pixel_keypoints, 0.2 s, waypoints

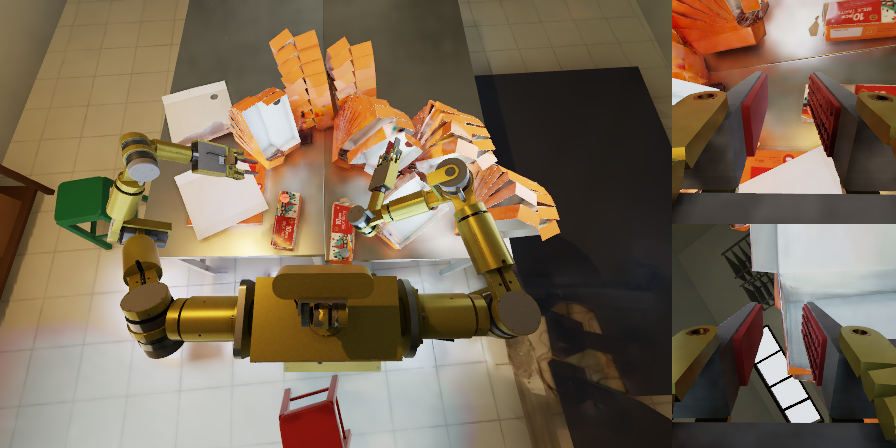R 213 -297 1076, 30 -89 34, -51 15 85, 27. L -281 -190 986, 59 1 81, 2 100 -2, 27. Camera 1218, 0 -32 -95

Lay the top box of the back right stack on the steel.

R548408511561363502551373512 L384406499418427499417402499
